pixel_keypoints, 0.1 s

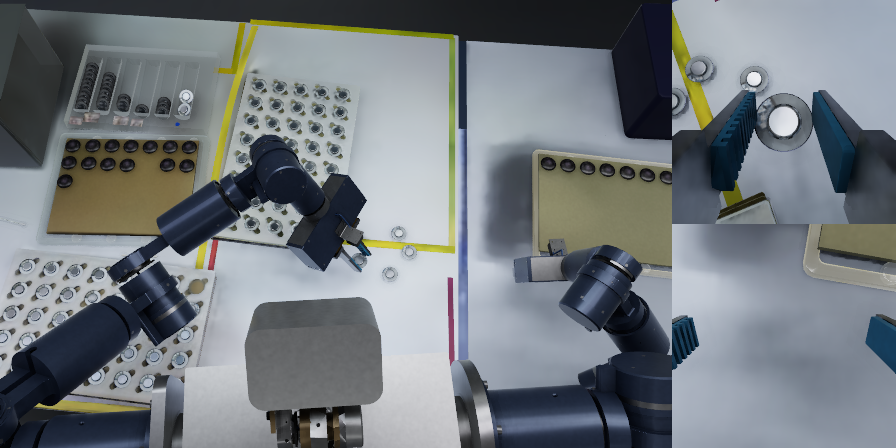R 394 90 1159, -2 11 99, 100 -4 2, 91. L 46 67 1154, 50 58 65, -49 80 -34, 30. Camera 1155, 0 -40 -92

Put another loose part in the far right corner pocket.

R730567501676573501734570501 L493499502521564504528544499
